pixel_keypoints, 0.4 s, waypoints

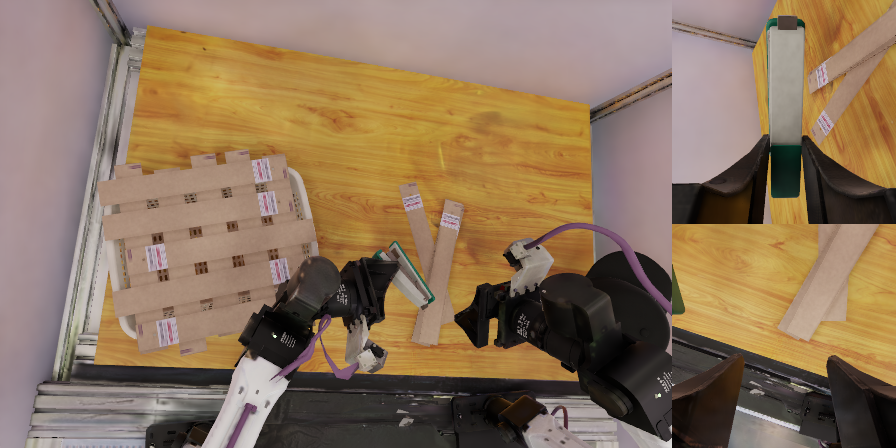R 240 151 653, -41 -22 89, 91 -15 38, 62. L 91 83 648, 90 1 43, -36 55 75, 21. Camera 827, 19 -13 -97

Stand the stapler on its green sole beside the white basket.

R680670624616614612657603594 L492595495547568505551557531
